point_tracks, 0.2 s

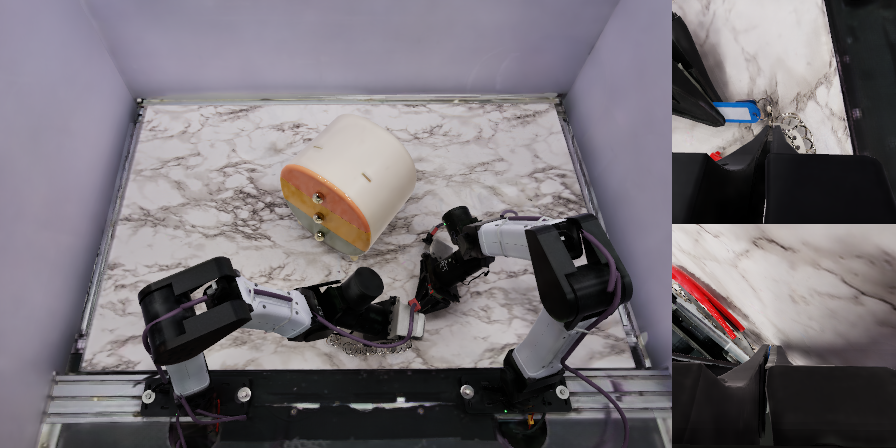R 163 179 992, -63 55 55, 77 43 47, 3. L 135 217 942, 86 32 40, -15 91 -40, 3. Camera 965, 0 -49 -87
0: (459.0, 282.4, 0.926)
1: (410.4, 308.1, 0.986)
2: (418.2, 312.0, 0.997)
10: (352.9, 319.4, 0.894)
11: (403.6, 339.6, 0.937)
12: (404.6, 328.1, 0.946)

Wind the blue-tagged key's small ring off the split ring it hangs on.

0: (451.6, 277.2, 0.918)
1: (409.1, 306.1, 0.987)
2: (416.8, 309.2, 0.995)
10: (357.2, 319.4, 0.883)
11: (401.7, 339.1, 0.943)
12: (402.6, 329.0, 0.951)
